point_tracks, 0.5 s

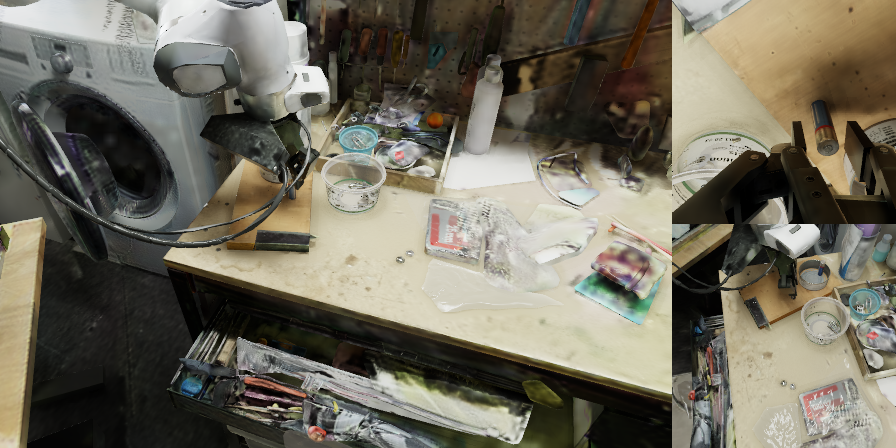R -80 -81 888, 11 60 79, -82 -40 41, 32. Camera 617, 1 -73 -68
0: (277.5, 127.5, 0.793)
1: (302.5, 183.7, 0.877)
2: (279.8, 173.2, 0.899)

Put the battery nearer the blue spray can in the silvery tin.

0: (277.3, 126.0, 0.790)
1: (295.2, 179.3, 0.881)
2: (286.4, 175.2, 0.890)
